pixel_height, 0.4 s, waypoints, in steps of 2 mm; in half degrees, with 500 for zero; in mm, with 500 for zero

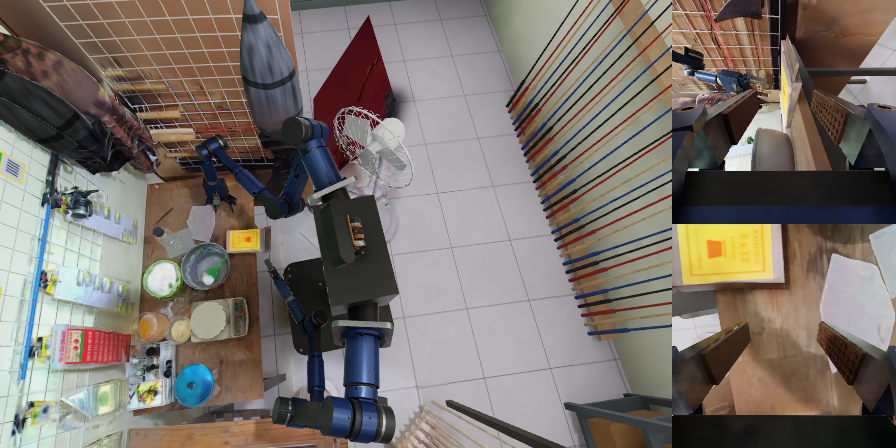R -492 1439 590, 0 95 -31, -100 0 -1, 67. L -290 1482 359, -54 10 84, 6 99 -8, 54. Camera 1516, 0 94 34, 100 0 0

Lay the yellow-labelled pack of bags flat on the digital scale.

R225210038500500499501 L269263012500500500501
